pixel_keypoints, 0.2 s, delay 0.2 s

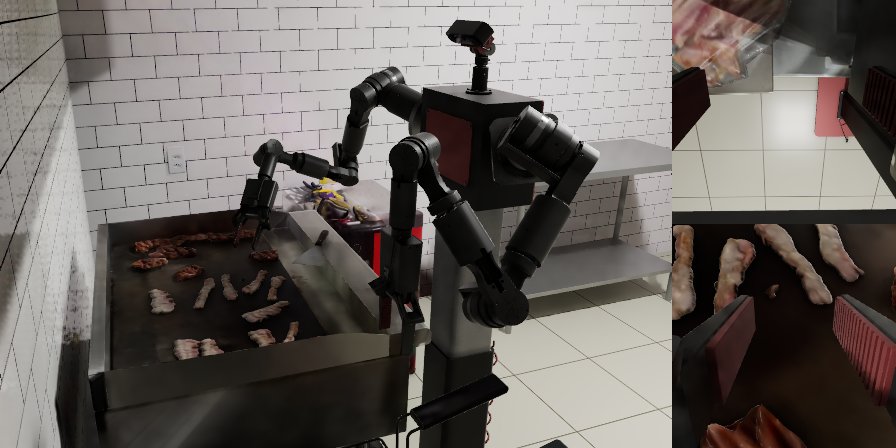R -265 58 1824, -18 84 -50, -98 -10 19, 49. L 113 224 1198, -2 94 34, -35 -33 88, 86. Camera 756, 0 -94 -34

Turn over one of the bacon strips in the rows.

R434494507439539500419539494 L563590502547656502572696502
